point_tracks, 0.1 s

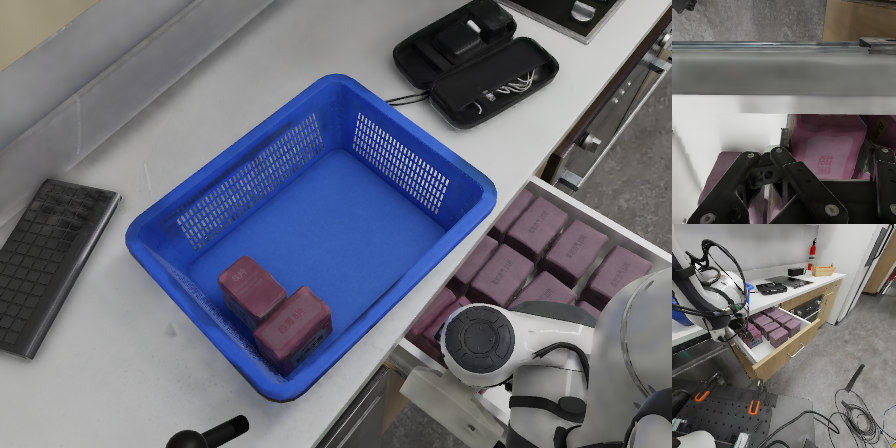R 221 213 953, 22 28 93, -78 -52 34, 53. Camera 851, -4 -50 -87
0: (480.7, 357.3, 0.840)
1: (501.6, 378.3, 0.940)
2: (460.7, 349.7, 0.965)

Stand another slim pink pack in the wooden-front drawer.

0: (481.2, 357.7, 0.839)
1: (505.9, 381.7, 0.936)
2: (457.7, 348.1, 0.966)
